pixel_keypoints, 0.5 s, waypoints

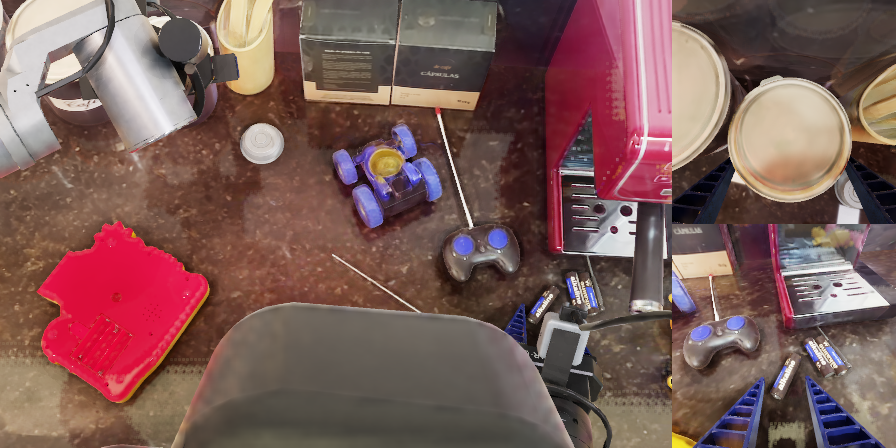R 237 104 935, 16 -65 74, 98 17 -6, 43. L -197 -174 954, -9 -21 97, 99 -14 6, 103. Camera 931, 0 -34 -94

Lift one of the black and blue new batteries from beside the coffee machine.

R703763516676631514725645514 L320285500387270500280290500
